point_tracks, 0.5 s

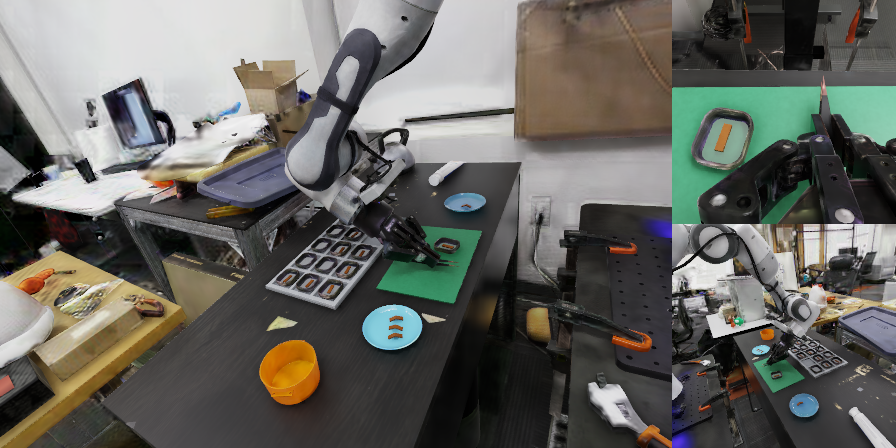R 186 67 683, 80 59 -13, -49 51 -71, 10. Camera 450, -22 -86 -47
0: (381.2, 222.6, 0.699)
1: (433.6, 254.1, 0.694)
2: (429.0, 263.1, 0.672)

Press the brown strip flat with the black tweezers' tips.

0: (381.6, 227.1, 0.704)
1: (432.8, 260.1, 0.695)
2: (429.7, 266.1, 0.681)
